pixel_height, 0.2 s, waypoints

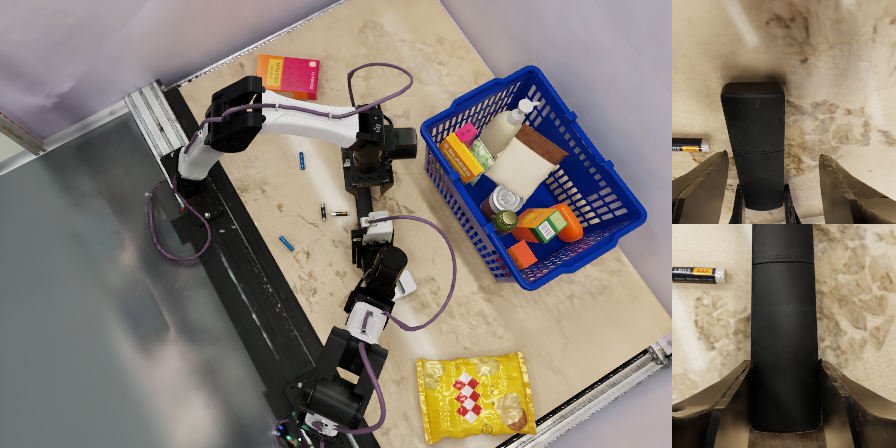R 68 1161 262, -9 50 86, 100 1 10, 38. L 67 1133 365, 3 100 0, 99 -3 11, 52. Camera 1184, -1 97 24, 100 1 0

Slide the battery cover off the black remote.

R370233031503497499462 L365190047500499505501
